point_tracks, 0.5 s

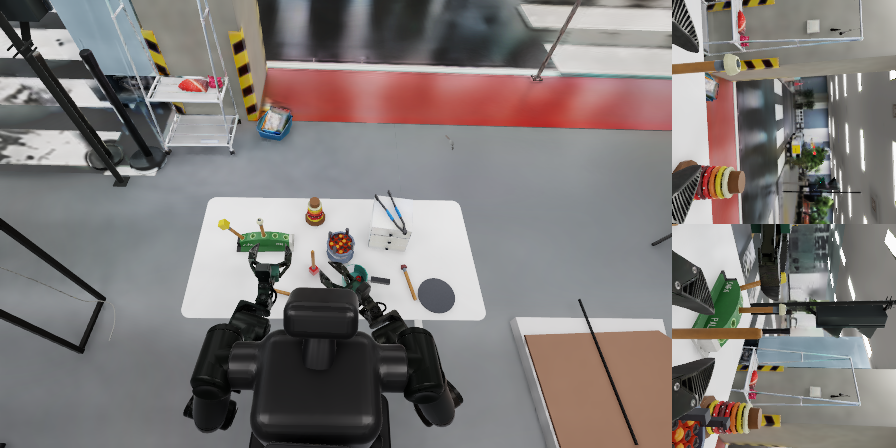R -41 163 1334, -69 -61 39, 73 -56 40, 43. L -241 62 1344, 1 -81 59, 100 4 4, 96. Camera 1339, 2 -55 -83
0: (347.3, 288.7, 1.287)
1: (319.0, 272.0, 1.321)
2: (331.2, 262.0, 1.346)
10: (269.0, 268.0, 1.273)
11: (288.1, 240.8, 1.346)
12: (257.4, 239.6, 1.341)

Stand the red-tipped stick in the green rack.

0: (345.6, 288.2, 1.289)
1: (317.2, 271.9, 1.322)
2: (329.2, 261.7, 1.347)
